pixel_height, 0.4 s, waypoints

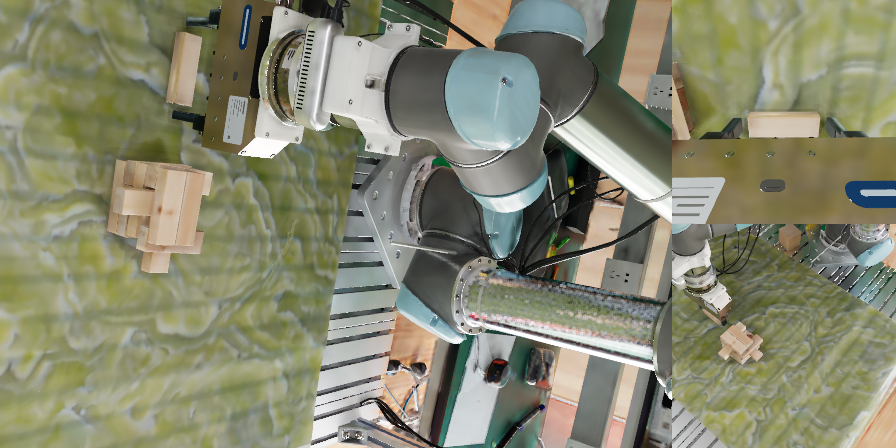R 540 621 -98, 0 100 0, 28 0 96, 88. Camera 640, 75 59 -32, 62 -79 0

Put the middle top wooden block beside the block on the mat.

R223085072500501500502
